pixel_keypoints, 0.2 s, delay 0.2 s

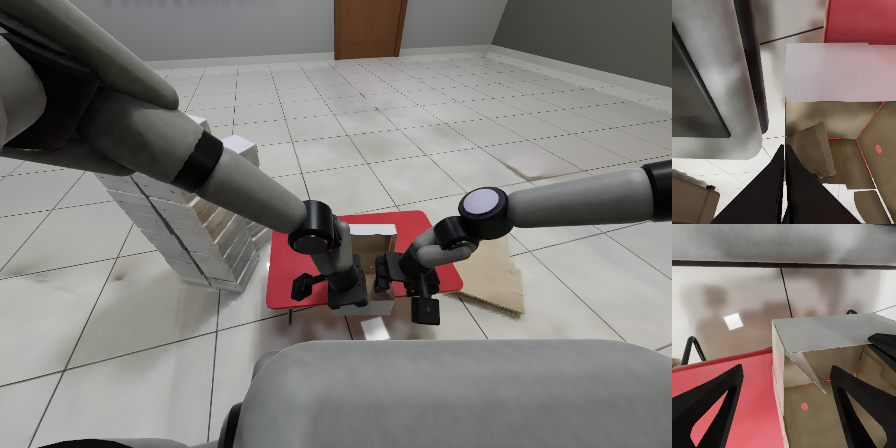R 126 146 519, -24 68 69, -97 -16 -19, 75. L 46 162 499, 35 67 66, -1 -70 72, 1. Base. Camera 542, 0 -70 -71

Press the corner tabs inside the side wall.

R578548501576598498540594514 L501567503520608498521618508
